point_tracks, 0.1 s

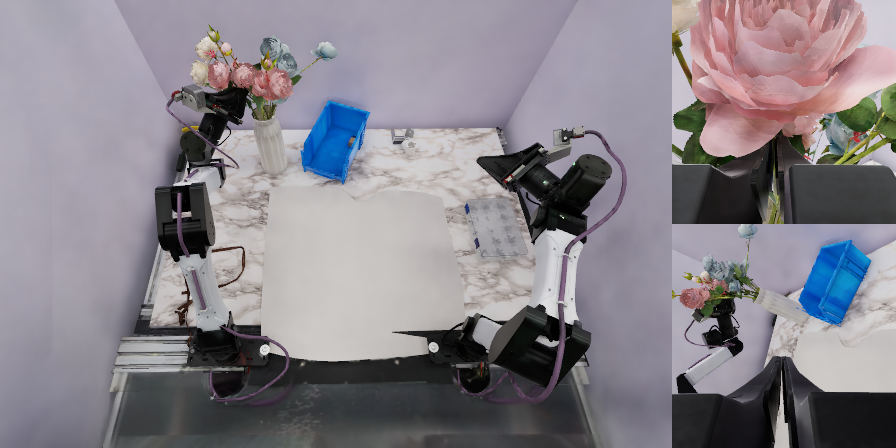R 331 -142 792, -53 -71 47, 50 19 85, 0. L -238 -345 907, 45 -89 -12, 78 45 -44, 0. Camera 970, 1 -49 -87
0: (528.0, 196.4, 0.736)
1: (484.9, 158.6, 0.784)
2: (486.1, 161.6, 0.801)
10: (222.8, 131.3, 0.920)
11: (244.8, 89.1, 0.902)
12: (239.5, 86.8, 0.911)

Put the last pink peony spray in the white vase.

0: (527.9, 196.4, 0.736)
1: (484.8, 158.7, 0.784)
2: (486.1, 161.7, 0.801)
10: (222.8, 131.4, 0.920)
11: (248.6, 90.7, 0.896)
12: (236.1, 85.4, 0.917)
